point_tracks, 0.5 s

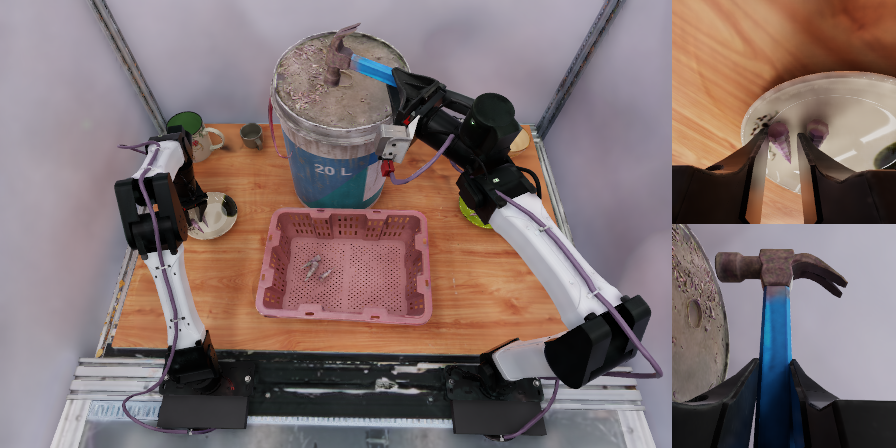R 96 -237 703, -77 -60 22, 14 -50 -86, 25. L -379 -15 1120, -20 53 82, 81 -38 44, 25. Camera 968, -2 -51 -86
0: (453.7, 120.9, 0.676)
1: (390.4, 92.1, 0.722)
2: (397.3, 71.0, 0.684)
10: (189.2, 191.5, 1.021)
11: (201.2, 215.4, 1.130)
12: (185.1, 221.7, 1.110)

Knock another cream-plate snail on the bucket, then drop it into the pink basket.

0: (453.8, 120.8, 0.676)
1: (392.3, 86.5, 0.711)
2: (395.3, 77.0, 0.694)
10: (189.8, 191.6, 1.026)
11: (196.7, 216.9, 1.129)
12: (189.5, 219.7, 1.120)
